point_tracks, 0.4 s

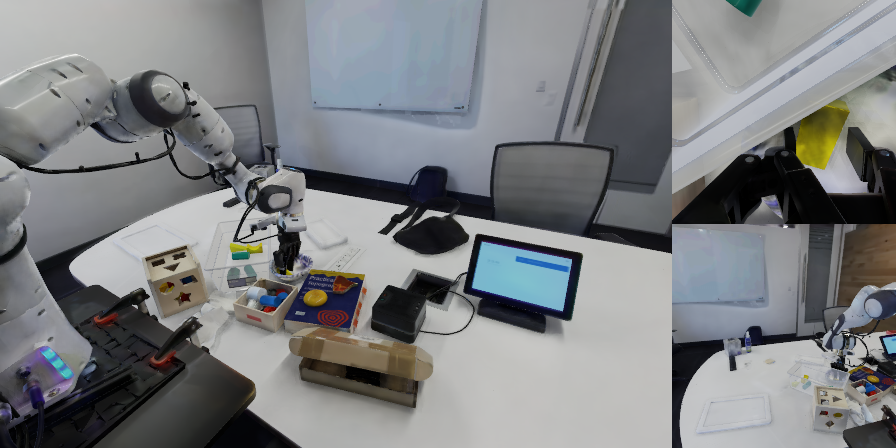R -168 157 1105, -10 94 33, 40 -26 88, 42. Camera 660, -4 -89 -45
0: (288.4, 237.7, 1.066)
1: (281.5, 274.0, 1.078)
2: (291.3, 266.9, 1.132)

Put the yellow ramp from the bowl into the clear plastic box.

0: (288.0, 237.8, 1.067)
1: (284.6, 271.6, 1.097)
2: (287.8, 269.3, 1.115)
